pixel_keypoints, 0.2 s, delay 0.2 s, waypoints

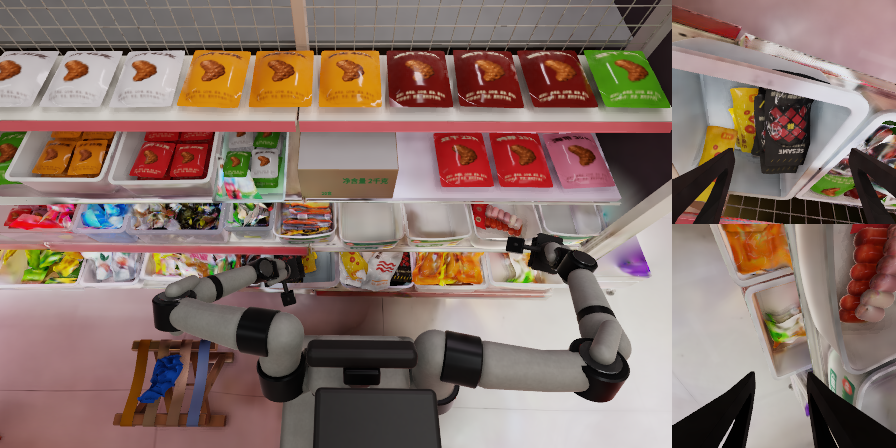R 577 96 1115, 6 18 98, 26 -95 16, 38. L -174 170 1306, -1 21 98, -97 25 -6, 89. Camera 1592, -1 -47 -88

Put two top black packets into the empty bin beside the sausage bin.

R718548499695575494700543500 L444566513434574513465567511
